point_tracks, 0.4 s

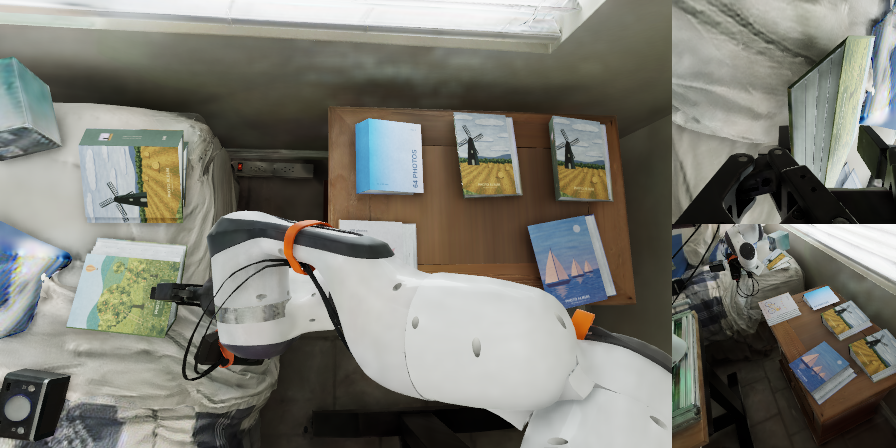R -289 124 785, -86 6 51, -51 -25 -83, 54. Camera 876, 8 -16 -98
0: (219.9, 297.1, 0.724)
1: (186.3, 297.9, 0.816)
2: (151.9, 292.9, 0.755)

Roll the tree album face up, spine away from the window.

0: (235.7, 296.2, 0.742)
1: (198.4, 296.1, 0.830)
2: (166.9, 291.4, 0.767)
